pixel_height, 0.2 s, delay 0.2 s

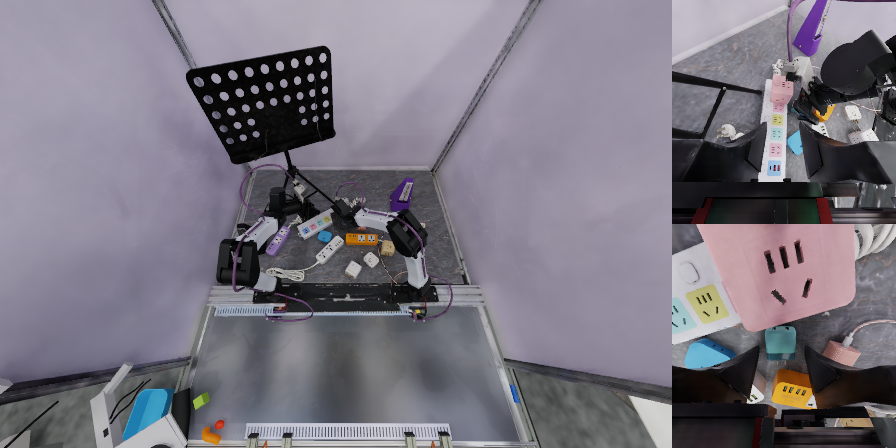R 38 922 491, -12 87 47, 96 -1 27, 73. L -103 771 510, 81 33 49, 57 -21 -80, 49. Camera 941, -1 88 48, 100 1 0

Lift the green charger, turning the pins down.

R344226021501499502499 L315208170500500500499
